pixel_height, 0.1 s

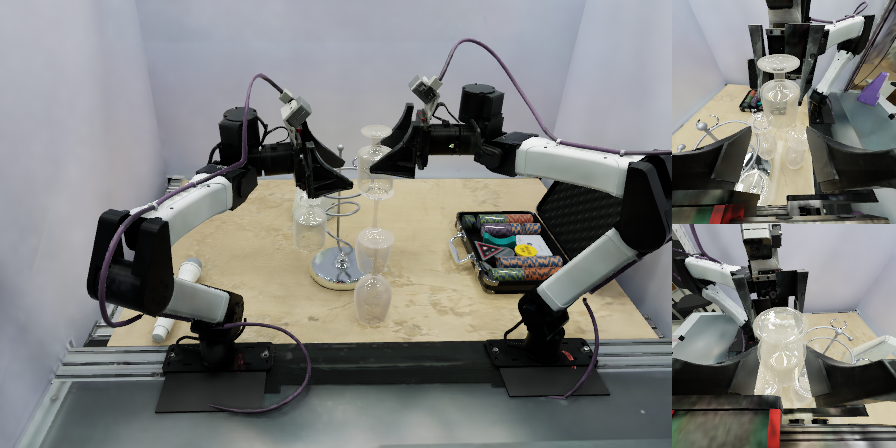R 78 421 905, -100 1 0, 0 1 100, 67. L 15 444 897, 98 -4 17, 17 -1 -98, 88. Camera 761, 1 53 85, 100 -1 0

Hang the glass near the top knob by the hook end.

R376158338499501499489 L342170317500500500501
